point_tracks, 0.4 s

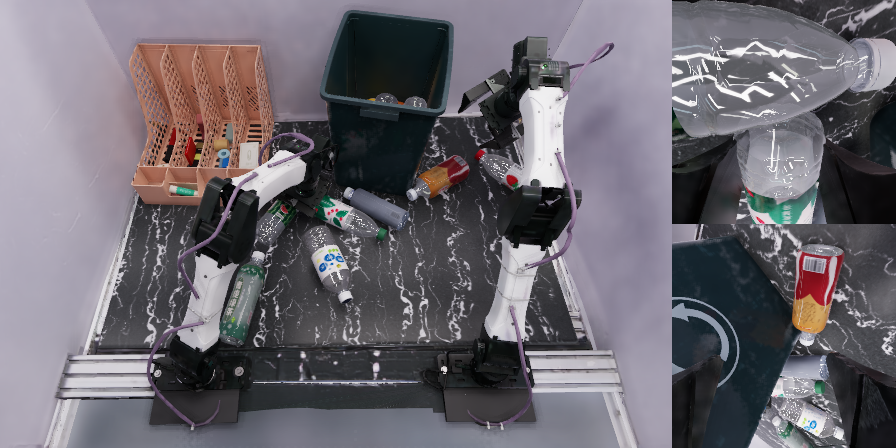R 331 -233 962, -5 4 100, 54 84 -1, 88. L -57 -54 1099, -12 23 97, 47 -84 26, 54. Camera 947, 0 -51 -86
0: (500.0, 108.5, 0.842)
1: (464.7, 105.2, 0.962)
2: (489.6, 144.2, 0.961)
10: (318.4, 189.8, 0.983)
11: (321.6, 192.4, 1.109)
12: (308.1, 215.3, 1.090)

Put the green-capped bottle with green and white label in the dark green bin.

0: (466.3, 137.7, 0.950)
1: (434.6, 146.7, 1.075)
2: (460.3, 178.8, 1.050)
10: (314.9, 177.5, 0.895)
11: (315.5, 185.0, 1.016)
12: (309.2, 196.5, 1.010)
